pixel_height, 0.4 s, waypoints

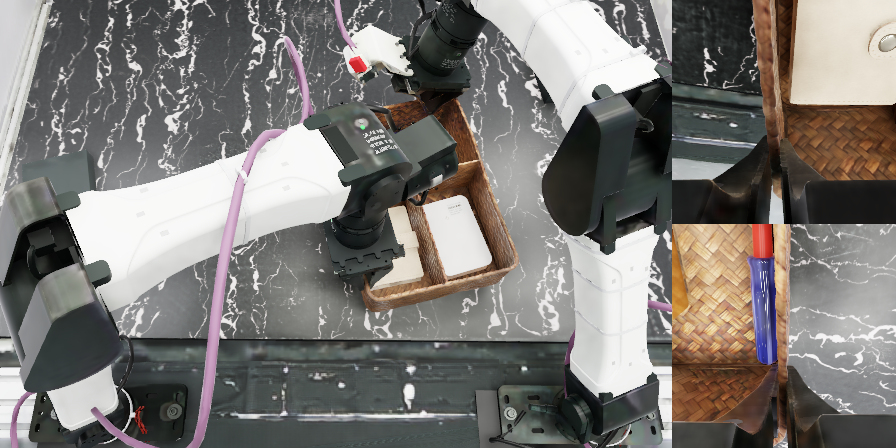R 122 597 415, -31 94 -10, -24 2 97, 4. L 27 596 163, 1 100 0, 97 -1 24, 5. Camera 700, -1 93 36, 100 1 0

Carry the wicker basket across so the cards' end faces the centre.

R425104104500508500496 L350271102501508500495
